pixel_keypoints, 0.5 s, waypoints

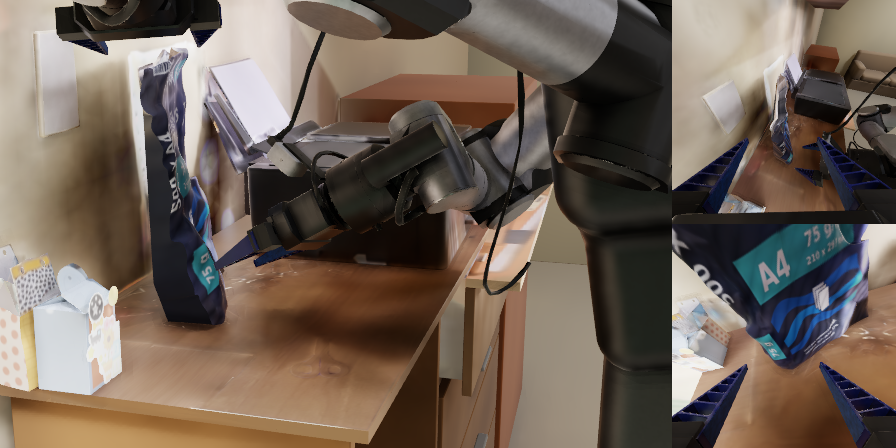R -120 47 1216, -85 39 35, 38 0 93, 103. L -206 -202 1069, -3 13 99, 100 -9 4, 102. Camera 424, 0 -97 -24

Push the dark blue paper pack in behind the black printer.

R483504496380562496426558496 L298171497374221498261235497
